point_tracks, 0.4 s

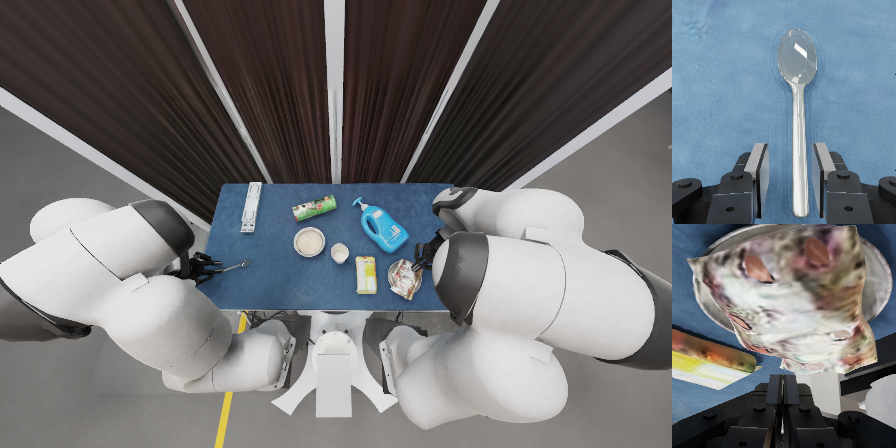R 304 165 790, -55 70 46, 65 70 -29, 1. L -484 178 851, 57 12 81, 33 87 -36, 24. Camera 898, -1 -38 -93
0: (440.6, 246.9, 0.735)
1: (413.8, 265.2, 0.793)
2: (418.1, 269.5, 0.787)
10: (183.5, 269.2, 0.753)
11: (218.4, 272.5, 0.843)
12: (217.0, 262.4, 0.859)

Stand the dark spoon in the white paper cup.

0: (440.6, 246.9, 0.735)
1: (414.0, 265.4, 0.793)
2: (418.0, 269.4, 0.787)
10: (190.7, 270.4, 0.772)
11: (223.7, 273.9, 0.863)
12: (222.3, 264.0, 0.879)
